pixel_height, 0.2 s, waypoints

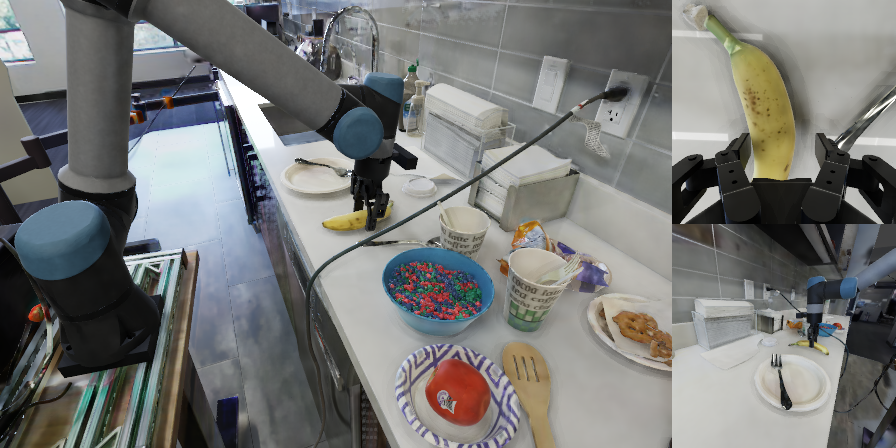R 45 462 714, -14 99 -5, 37 0 -93, 58. Camera 490, -2 55 83, 100 4 0

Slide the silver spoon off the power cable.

R369202067499499500464
